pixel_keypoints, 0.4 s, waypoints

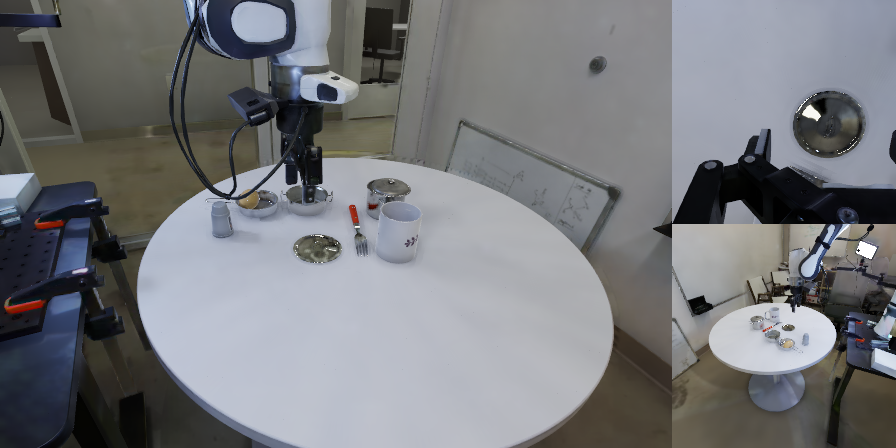R -64 -52 665, -5 88 48, -40 -46 79, 88. Camera 455, 4 -85 -53

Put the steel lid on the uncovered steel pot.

R485401589492509596476468585
